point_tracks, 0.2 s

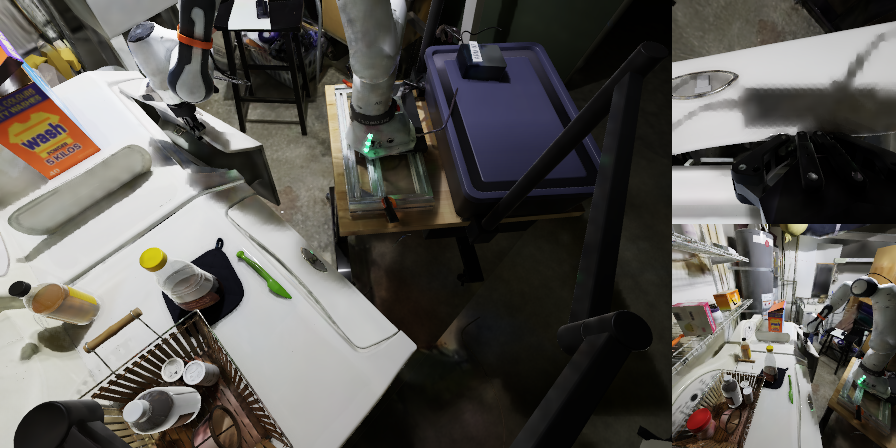R -436 -281 1042, 1 44 90, 73 61 -31, 0. Camera 763, 0 -45 -89
0: (183.3, 107.2, 0.934)
1: (197.6, 134.3, 1.045)
2: (201.3, 137.7, 1.039)

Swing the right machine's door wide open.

0: (196.0, 99.3, 0.944)
1: (208.4, 127.3, 1.054)
2: (212.5, 130.3, 1.048)
